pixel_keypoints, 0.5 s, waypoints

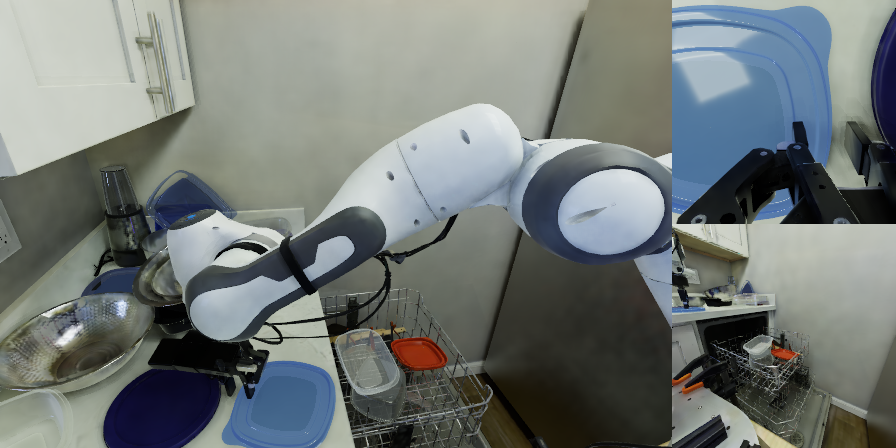R -177 306 603, 9 92 39, -98 1 21, 33. Camera 551, 2 -91 -42

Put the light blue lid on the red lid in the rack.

R392676503411750511400749499
